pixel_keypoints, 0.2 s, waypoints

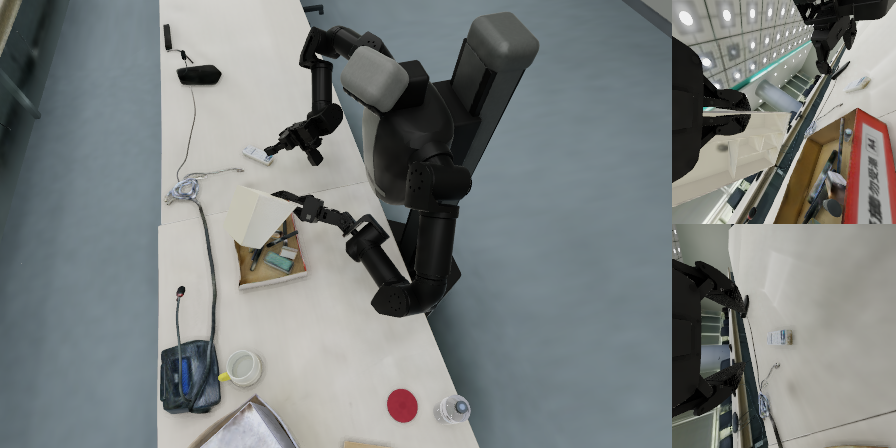R -261 -328 1462, -67 -3 74, -53 72 -44, 92. L -203 -88 1177, -93 -31 21, -31 95 6, 3. Camera 1208, 0 -53 -85

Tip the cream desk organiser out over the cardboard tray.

R453373500445366502426394498 L469448444438441474438436469
